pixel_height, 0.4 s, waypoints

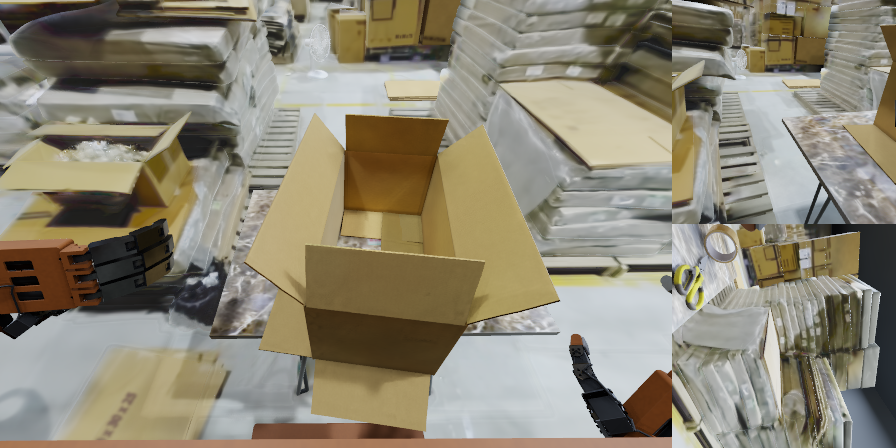R 489 510 220, 15 55 82, -95 32 -5, 114, tips -129 -30 147, -227 -163 111, -203 -195 108, -175 -220 96. L -499 503 380, -32 51 80, 67 -47 57, 121, tips -131 38 143, -216 177 107, -191 208 105, -161 232 94. Base. Head 0 45. Camera 737, 0 71 71, 100 1 0

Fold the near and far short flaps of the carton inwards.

R595266298501488478500t500500500i500500500m501500501r500500500 L120248289496516499500t500500500m500500500r501500501 B500500500 E500499
